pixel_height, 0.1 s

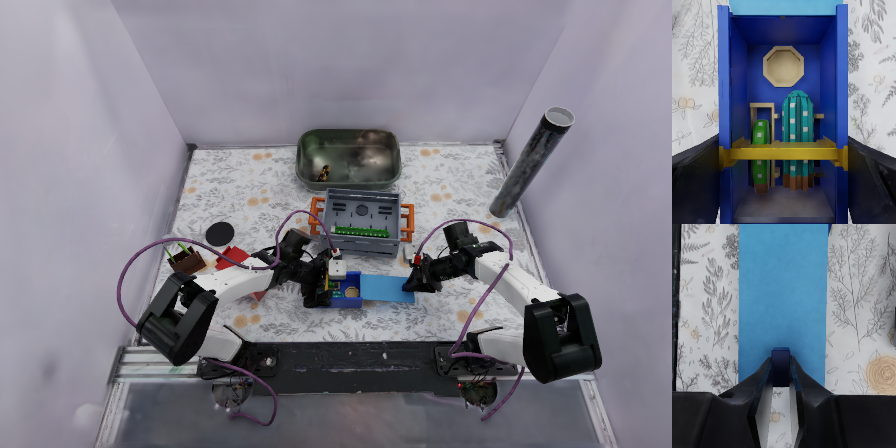R 181 903 377, -81 58 -2, 2 6 100, 14. L -32 929 381, 75 66 -1, 0 -1 -100, 82. Camera 975, -1 84 54, 100 1 0

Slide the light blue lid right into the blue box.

R406281086505497510496 L330288047500500499478
